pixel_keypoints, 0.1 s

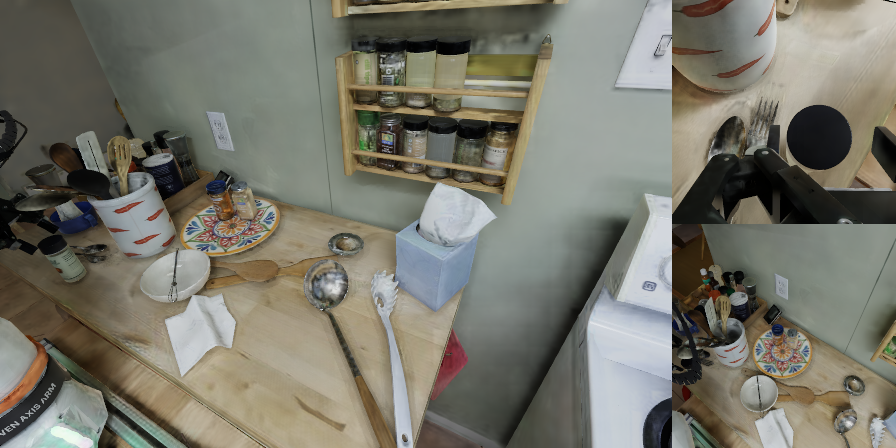R -646 35 727, 65 58 48, 8 58 -81, 69. Camera 525, -8 -80 -59

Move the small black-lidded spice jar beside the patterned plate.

R157480516230509519204550514
